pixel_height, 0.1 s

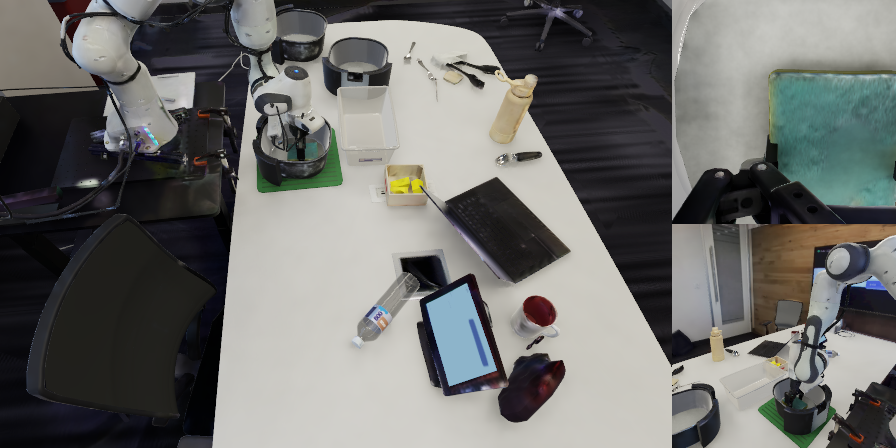R -127 1092 1030, -4 100 1, -5 -2 100, 70. Camera 1120, 0 83 55, 100 0 0

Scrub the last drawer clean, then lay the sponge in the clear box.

R308161015499501500460
